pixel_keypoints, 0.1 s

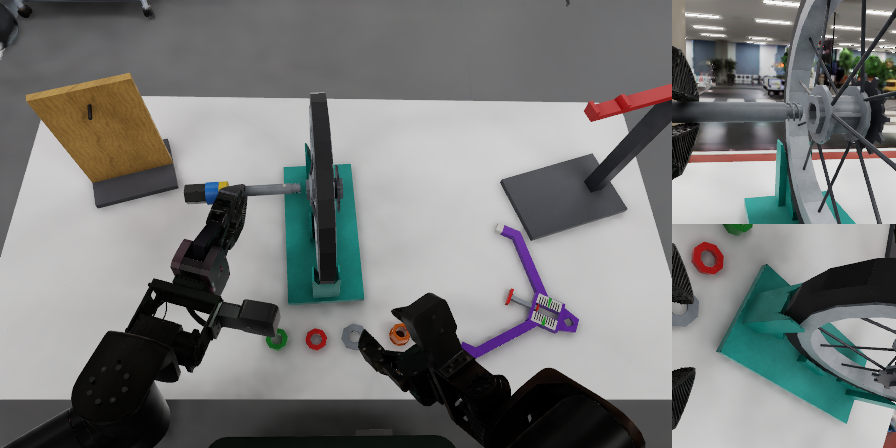R 69 153 791, -41 -23 88, 83 -50 25, 50. L -148 -47 791, 27 -79 55, -1 57 82, 16. Camera 861, 3 -42 -90

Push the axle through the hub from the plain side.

R588702500525668500564629501 L375553497407462488406450505
